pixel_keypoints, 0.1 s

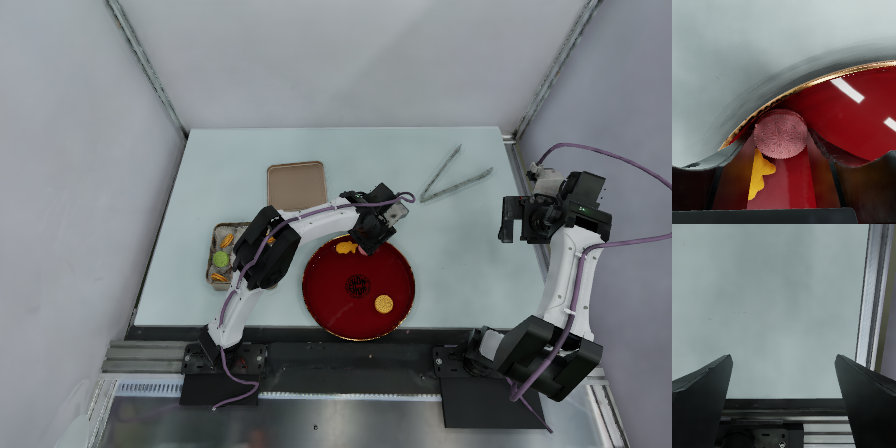R 430 22 855, 2 -7 100, 100 0 -2, 85. L 88 62 1050, 29 30 91, 59 69 -42, 43. Camera 959, -2 -51 -86

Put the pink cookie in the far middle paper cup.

R712523500661514500706514500 L518504467535533473523514469
